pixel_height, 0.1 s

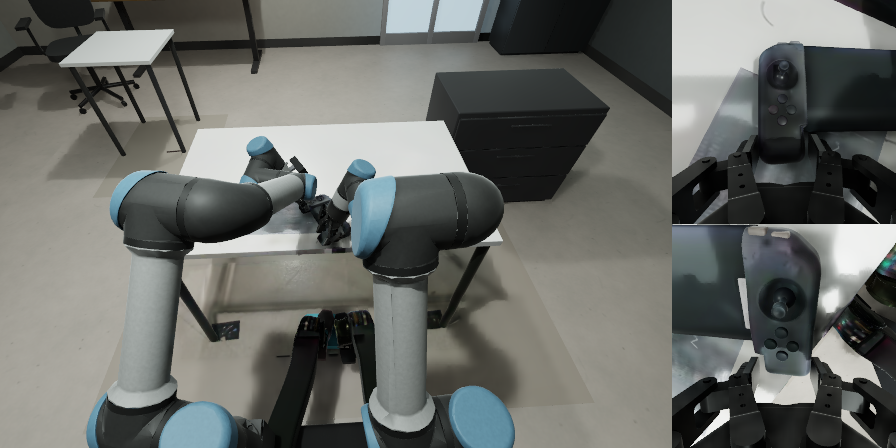R -49 852 708, -41 91 -8, 44 12 -89, 45. L -130 854 860, 38 92 7, 44 -12 -89, 44. Camera 894, -1 75 66, 100 1 0

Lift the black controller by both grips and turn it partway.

R321237031499506500460 L303204030499506500461
